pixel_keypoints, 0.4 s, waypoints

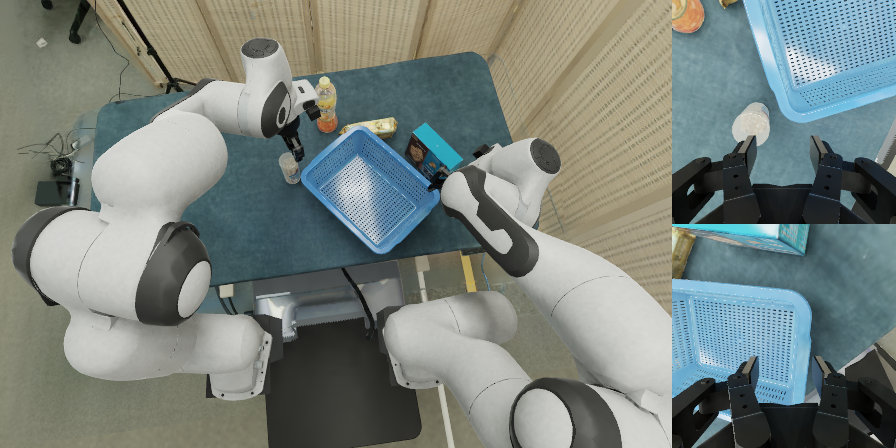R 272 -74 934, -28 14 95, 70 70 11, 48. L -113 -200 960, 8 38 92, 46 80 -37, 48. Camera 1078, -1 -30 -95

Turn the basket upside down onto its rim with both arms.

R639449547598456532614473541 L477324557490378551478358547
